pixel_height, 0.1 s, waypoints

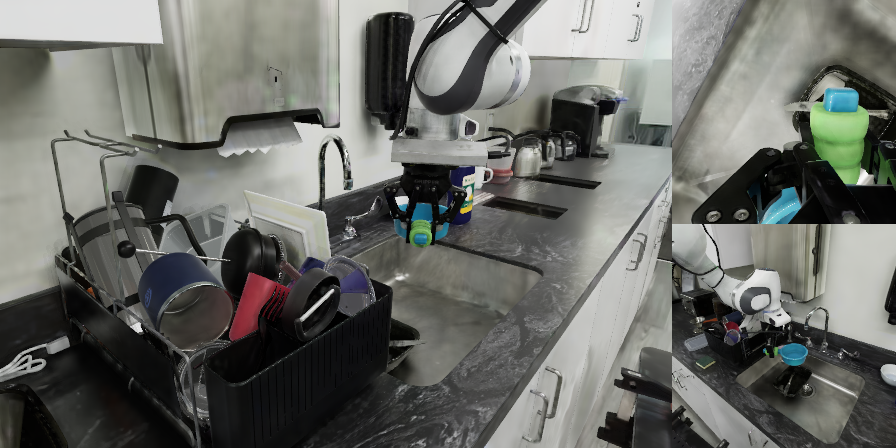R 144 279 712, -3 100 -1, -99 -3 15, 36. Camera 435, 0 34 94, 100 1 0

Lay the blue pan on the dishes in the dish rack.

R414212214501496496464
